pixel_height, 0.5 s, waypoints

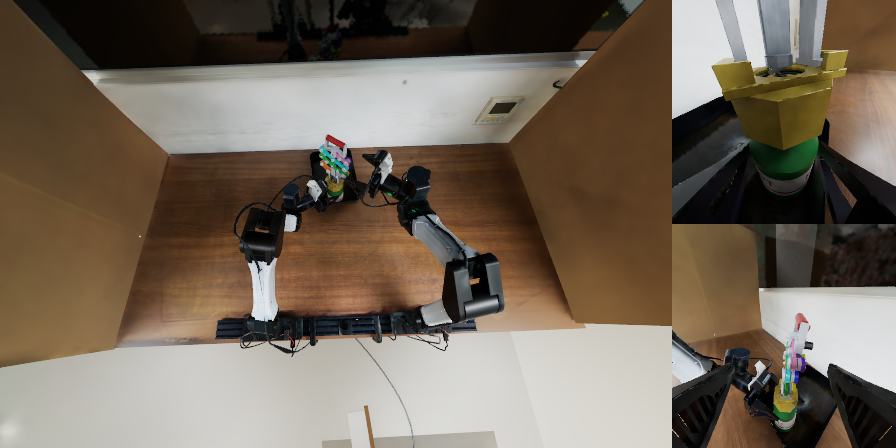R 59 609 419, -82 2 58, 58 -1 82, 96. L -26 839 472, 83 18 52, 53 1 -85, 66. Camera 910, -1 93 37, 100 1 0

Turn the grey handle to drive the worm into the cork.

R359163317498499500501 L332191070500500500459
